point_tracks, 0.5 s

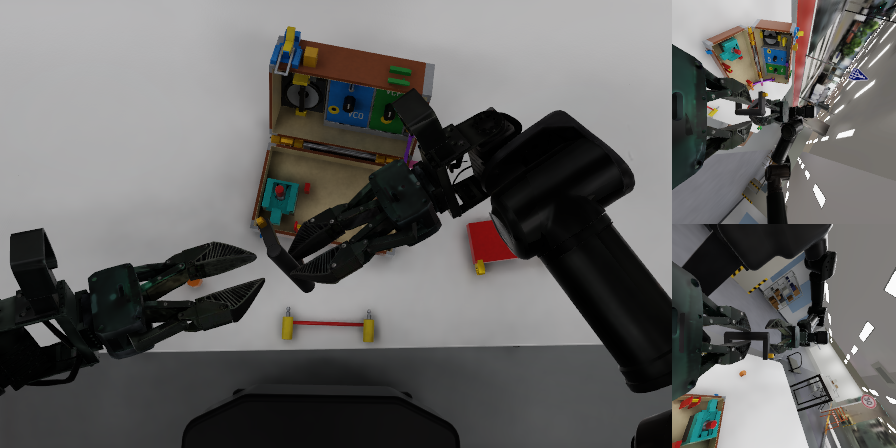R -43 47 656, -86 50 7, -36 -70 62, 18. L -91 53 633, 94 -27 23, 35 70 -62, 33. Camera 843, 2 -17 -98
0: (389.4, 212.0, 0.648)
1: (303.0, 277.8, 0.644)
2: (292.6, 253.3, 0.667)
10: (142.0, 305.3, 0.605)
11: (259.5, 291.1, 0.616)
12: (246.6, 254.6, 0.649)

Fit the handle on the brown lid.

0: (389.4, 211.9, 0.647)
1: (300.5, 271.9, 0.650)
2: (294.9, 258.8, 0.662)
10: (159.8, 297.4, 0.610)
11: (275.5, 283.1, 0.621)
12: (263.3, 249.4, 0.653)
